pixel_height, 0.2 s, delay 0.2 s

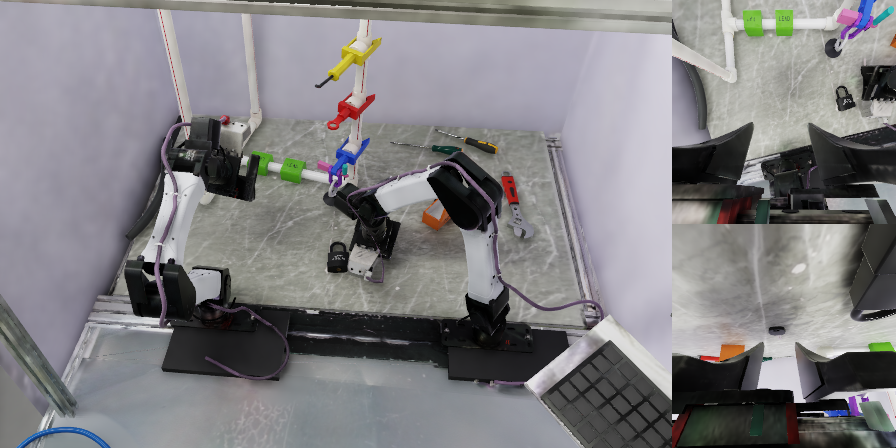R 103 1135 1009, 9 93 35, -95 -2 32, 51. L -236 937 967, 23 71 67, 95 -1 -32, 87. Camera 1165, -1 74 68, 100 1 0

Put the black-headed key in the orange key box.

R380237012498500498499 L234189228500500500501
